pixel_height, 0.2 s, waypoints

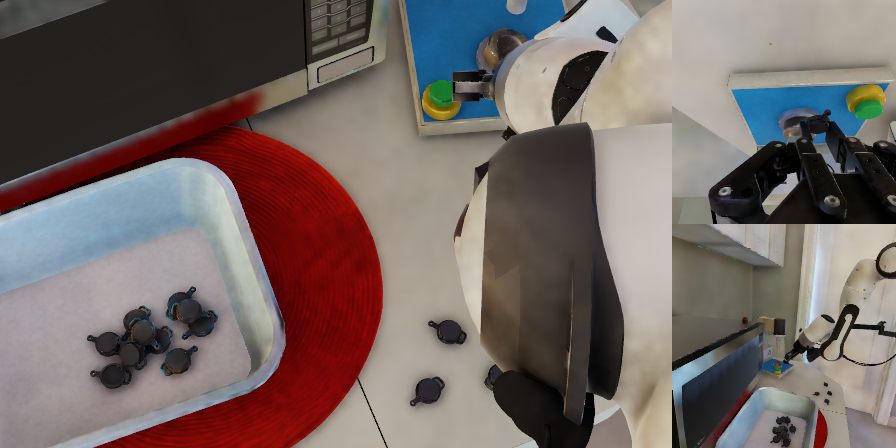R 170 873 622, -2 79 62, -100 0 -3, 22. Camera 954, 0 88 47, 100 0 0

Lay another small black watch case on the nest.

R519047087503495499490
